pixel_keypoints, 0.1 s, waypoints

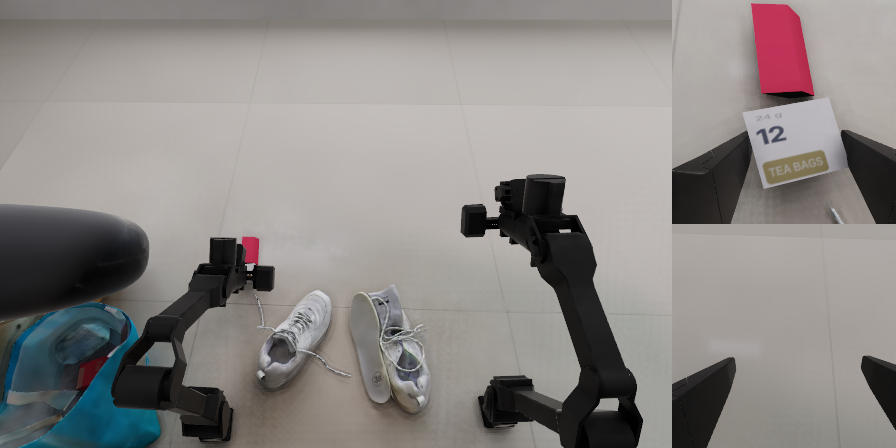R 339 -30 806, -2 -30 95, 100 -5 1, 86. L -243 133 1009, 6 0 100, 100 4 -6, 56. Camera 954, -2 -54 -84

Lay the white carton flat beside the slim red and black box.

R685505500633481500682477500 L396586506423576505398575505
